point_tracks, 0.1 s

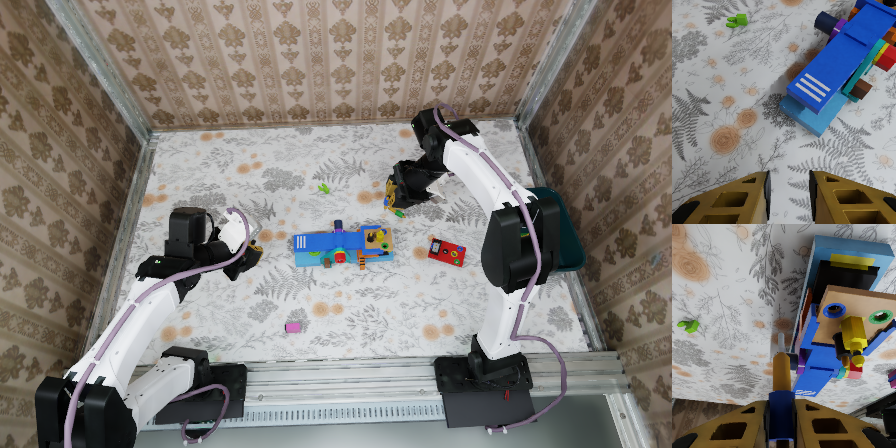R 127 -57 926, -48 44 76, 16 90 -41, 13. L -179 51 885, 56 -12 82, 69 62 -38, 21. Camera 939, -2 -49 -87
0: (425.1, 171.4, 0.834)
1: (389.7, 193.1, 0.933)
2: (392.9, 205.7, 0.919)
10: (209.8, 257.3, 0.786)
11: (260.1, 253.0, 0.877)
12: (248.7, 241.1, 0.892)

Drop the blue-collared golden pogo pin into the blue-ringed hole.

0: (431.8, 174.7, 0.817)
1: (394.8, 199.2, 0.911)
2: (395.8, 206.7, 0.901)
10: (209.8, 257.3, 0.786)
11: (260.0, 252.9, 0.877)
12: (248.8, 241.2, 0.892)
